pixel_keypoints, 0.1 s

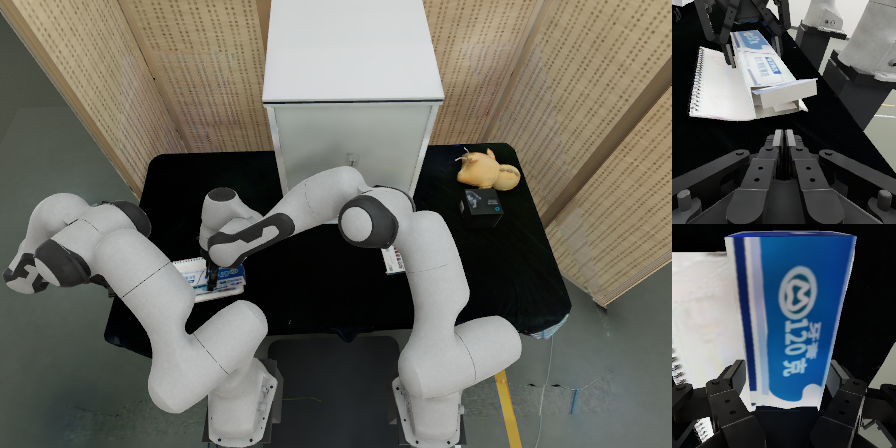R -385 166 1232, -28 74 61, 23 67 -71, 69. L -583 187 1218, 90 37 23, -12 72 -68, 4. Camera 1182, 1 -52 -86

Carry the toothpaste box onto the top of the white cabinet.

R380545490375560499377602498 L281570501319599498324583506
